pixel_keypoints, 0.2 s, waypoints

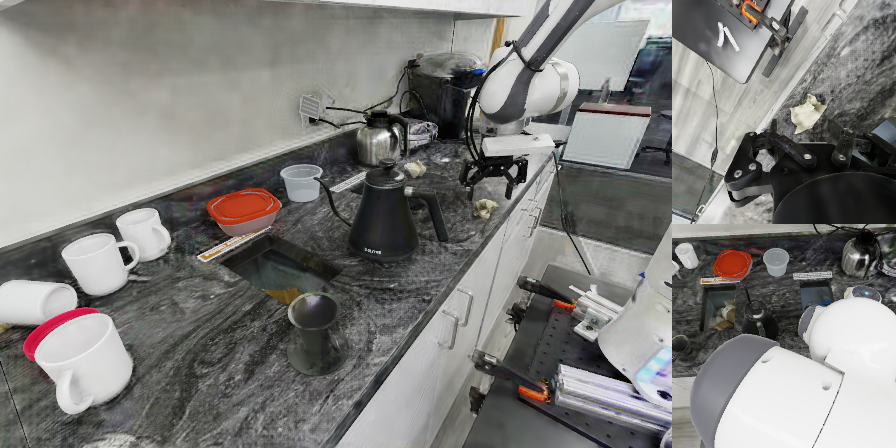R 387 -63 825, 7 87 49, -99 2 10, 87. Camera 401, -4 -87 -50

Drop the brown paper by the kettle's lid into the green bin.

R659403500674472500627472500
